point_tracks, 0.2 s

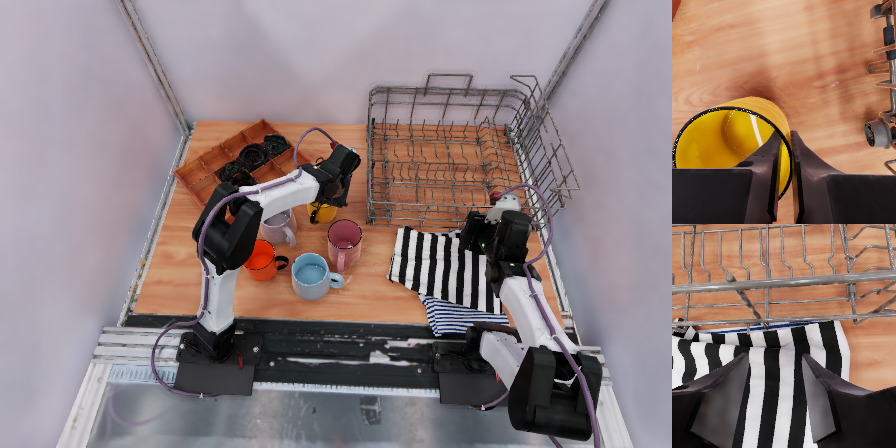R 356 23 952, 3 -46 89, 100 9 1, 49. L 2 -69 1048, 16 -8 98, 96 25 -13, 8. Camera 928, -1 -52 -85
0: (490.3, 258.4, 0.846)
1: (461.2, 231.9, 0.952)
2: (487.8, 234.2, 0.953)
10: (329.1, 200.4, 0.930)
11: (341.3, 200.9, 1.046)
12: (331.8, 198.5, 1.050)

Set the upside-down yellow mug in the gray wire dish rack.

0: (489.9, 256.2, 0.828)
1: (457.0, 228.4, 0.929)
2: (482.6, 231.2, 0.937)
10: (324.1, 182.9, 0.869)
11: (340.9, 181.1, 0.981)
12: (333.7, 180.0, 0.986)
